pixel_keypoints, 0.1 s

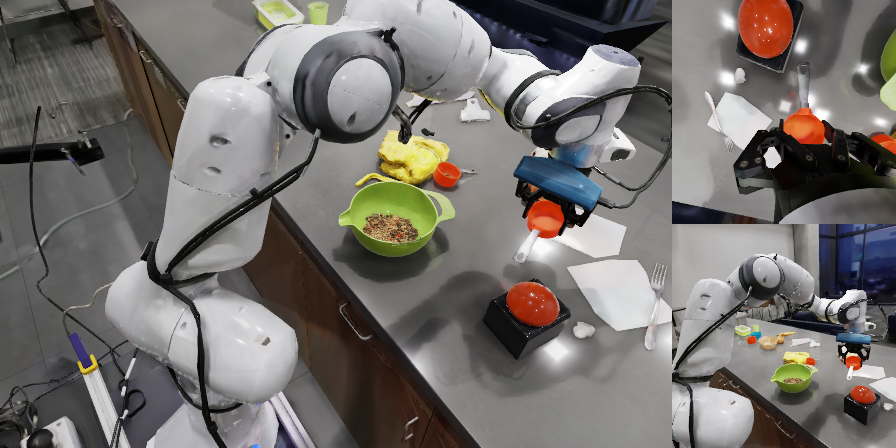R 406 -3 916, 2 70 71, -74 -47 48, 69. Camera 787, 0 -69 -72

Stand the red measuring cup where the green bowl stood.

R696441506690517520666500495
